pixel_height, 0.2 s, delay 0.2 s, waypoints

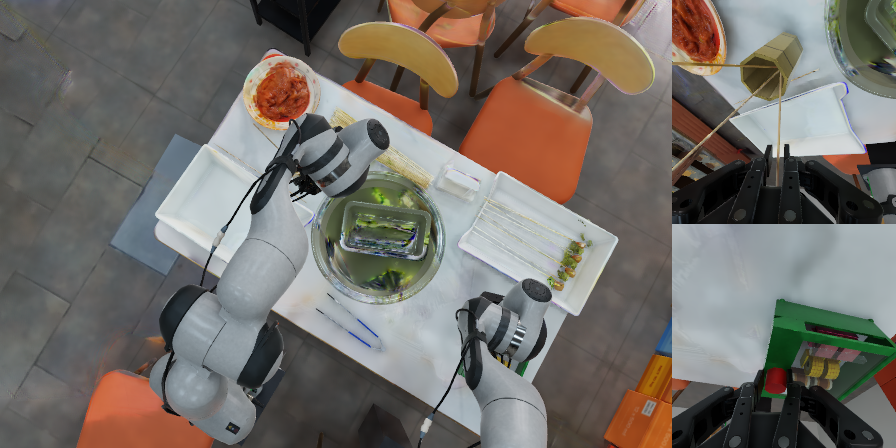R 397 1395 -167, -12 86 -49, 97 0 -23, 33. L -125 1236 293, -59 81 -7, 44 25 -87, 18. Camera 1475, 0 99 14, 100 0 0

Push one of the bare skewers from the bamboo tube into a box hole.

R481354075500498500499 L290178238500500501499
